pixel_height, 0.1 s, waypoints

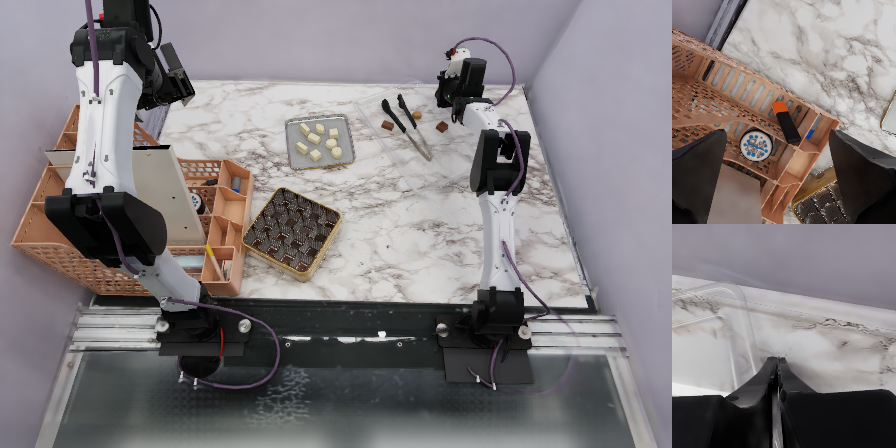R 318 813 902, -20 40 89, 98 0 22, 0. L -352 546 568, -32 77 55, 87 0 50, 86. Camera 839, 0 88 48, 100 0 0

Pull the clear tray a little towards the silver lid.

R438093023501500500500 L160105293500501499499
